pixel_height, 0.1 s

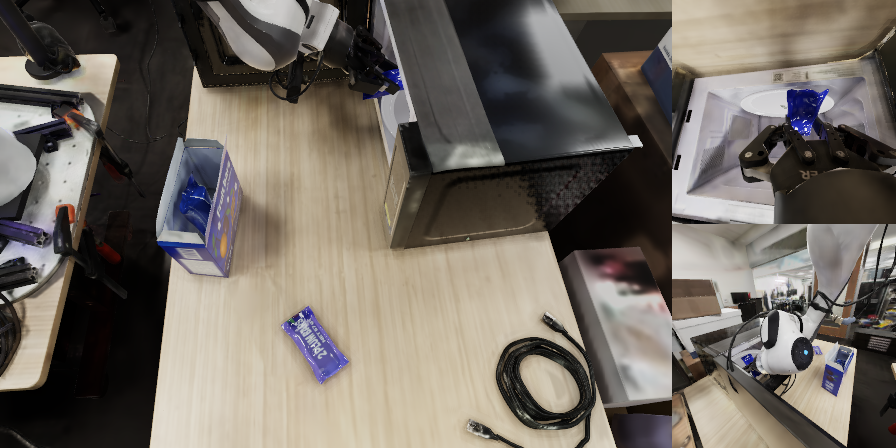R 105 594 607, 82 56 -4, 5 1 100, 42. Camera 705, 0 89 45, 100 0 0

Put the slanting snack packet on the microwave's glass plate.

R407082099501499499501
